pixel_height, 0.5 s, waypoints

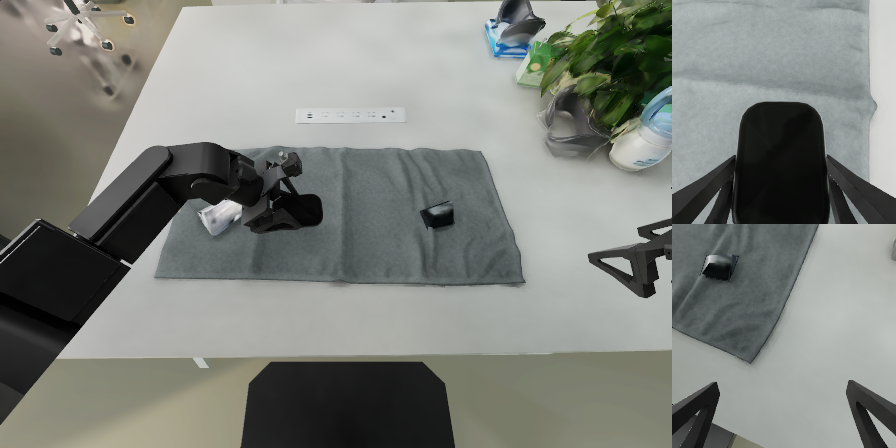R 415 395 187, -24 82 52, 91 -1 42, 99. L -82 472 298, 63 77 8, 12 1 -99, 66. Base. Camera 557, -1 87 49, 100 1 0

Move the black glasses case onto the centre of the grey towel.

R624246162500501501500 L327203046501529500494 B500500500
